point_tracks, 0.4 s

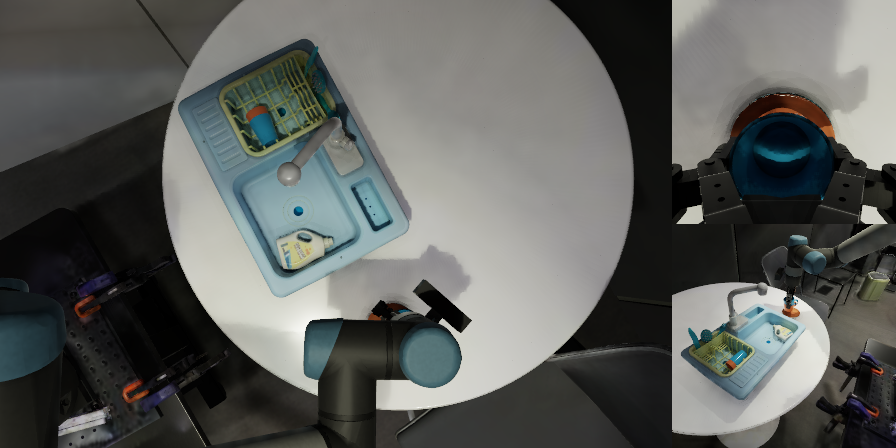R 115 182 916, 0 8 100, 75 66 -5, 55. Camera 995, -1 -7 -100
0: (411.2, 336.6, 0.796)
1: (385.1, 312.9, 0.918)
2: (417.2, 341.2, 0.914)

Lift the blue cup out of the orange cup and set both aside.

0: (467.5, 313.8, 0.801)
1: (442.9, 300.7, 0.921)
2: (457.8, 313.7, 0.920)
